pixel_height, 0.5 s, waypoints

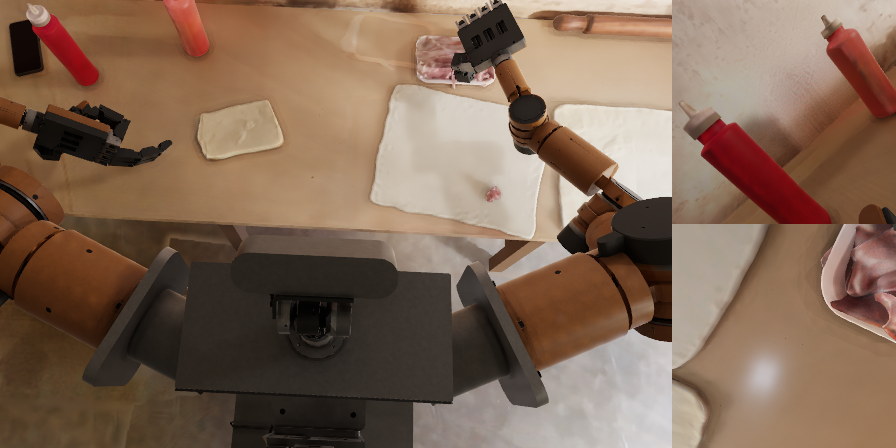R 376 1166 820, 28 96 3, -32 12 -94, 12, tips -93 -81 141, -87 -98 132, -55 -106 136, -37 -90 43, -19 -109 35. L -513 1073 602, 4 36 93, 100 0 -4, 151, tips -94 46 167, -184 208 115, -159 231 111, -37 91 43, -19 109 35. Camera 1189, 1 95 30, 100 -1 0

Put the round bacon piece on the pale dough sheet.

R481051056500500500498t500500500m500501500r500500500l500500500 Lt500500500m500500500l500500500
